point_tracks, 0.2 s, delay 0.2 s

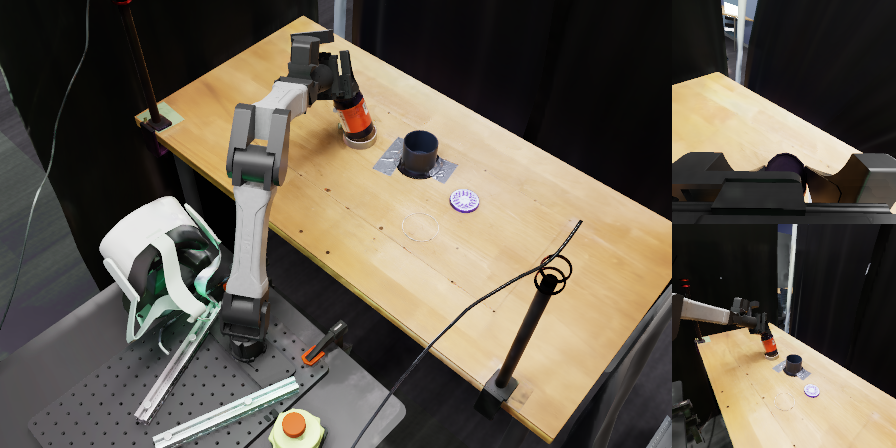R 18 -306 1526, 47 -35 81, 87 5 -48, 57. Camera 1137, 0 -62 -78
0: (317.8, 100.6, 1.429)
1: (329.1, 90.7, 1.545)
2: (358.7, 89.2, 1.507)

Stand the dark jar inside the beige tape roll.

0: (332.2, 105.9, 1.423)
1: (344.2, 93.7, 1.531)
2: (359.4, 96.3, 1.520)
